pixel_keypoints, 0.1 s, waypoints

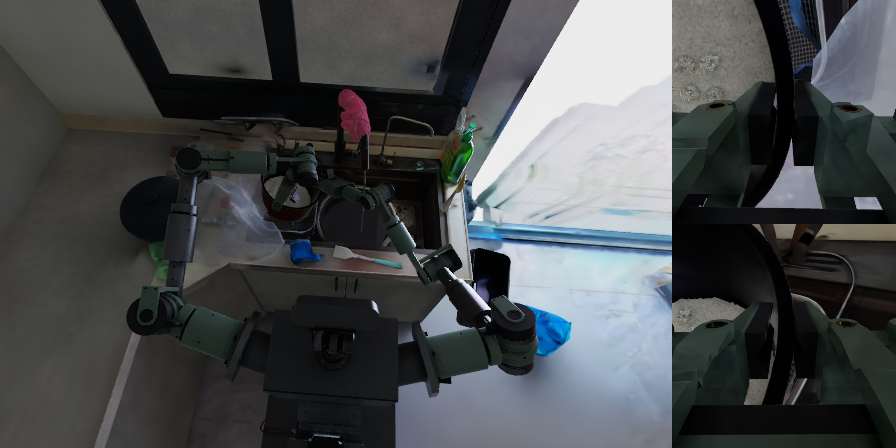R -75 -184 1429, -53 -34 77, 85 -25 47, 12. L -210 -68 1313, -37 40 84, -36 78 -52, 9. Camera 1439, 1 -48 -88

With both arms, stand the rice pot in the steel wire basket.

R497442501478431503483430499 L451449501441475504444469499
